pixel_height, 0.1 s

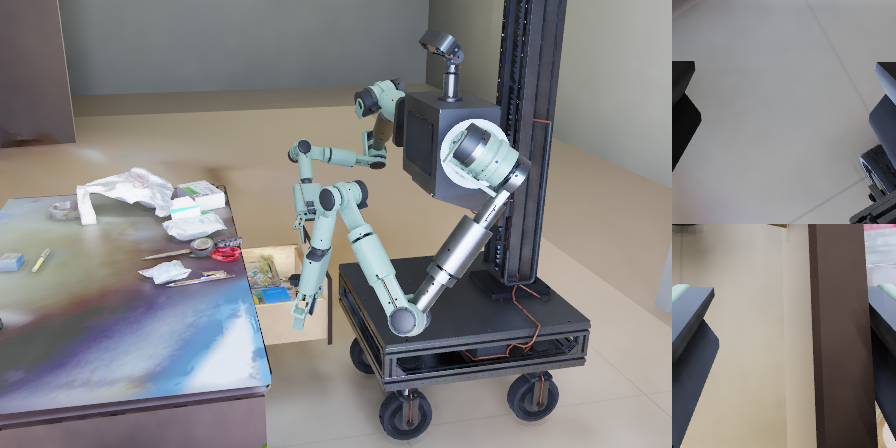R -81 848 2167, 10 85 -52, -98 -1 -20, 45. L -78 781 1471, -19 97 15, 33 -8 94, 58. Base. Head 0 52. Camera 1241, 0 34 94, 100 0 0

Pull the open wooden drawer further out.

R313233421500502497501 L301312455502514505502 B500500499
